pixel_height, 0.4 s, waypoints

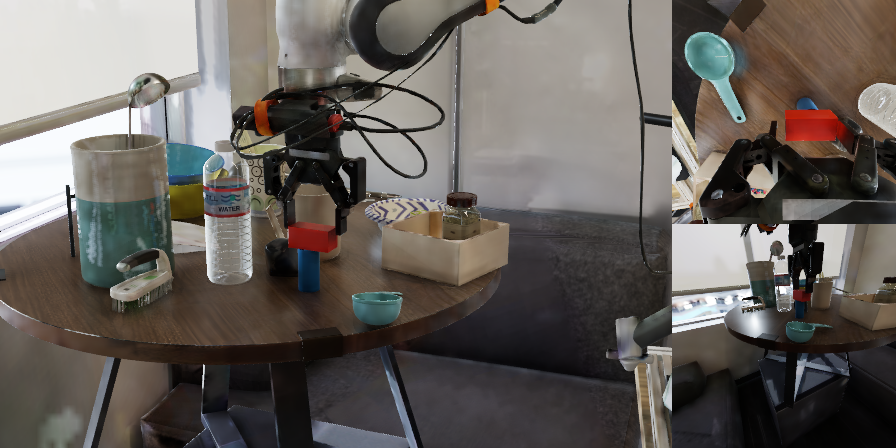R -31 373 1305, 1 100 0, -89 1 45, 75. Camera 461, 0 27 96, 100 1 0

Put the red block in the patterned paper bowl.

R314231084499500501445
